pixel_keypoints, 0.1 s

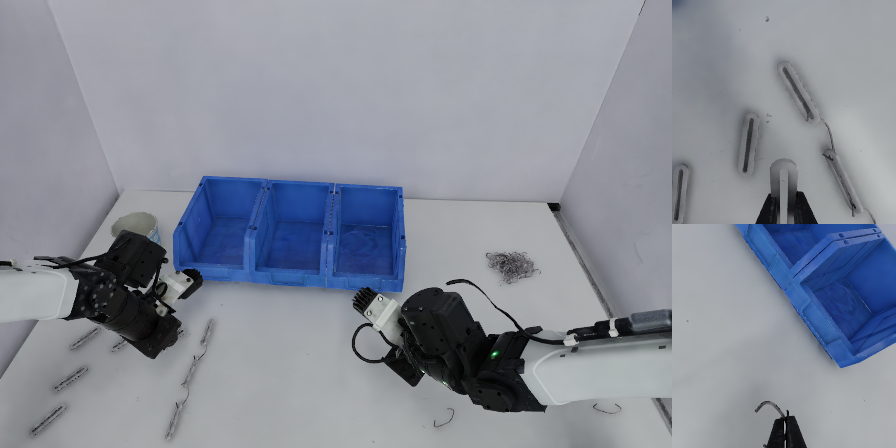R 88 168 716, -36 -4 93, 62 -76 21, 3. L -284 191 760, 13 48 87, 83 43 -36, 12. Camera 706, 2 -76 -65

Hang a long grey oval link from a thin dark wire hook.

R610720372546650369556638369 L328630463383637477372625476
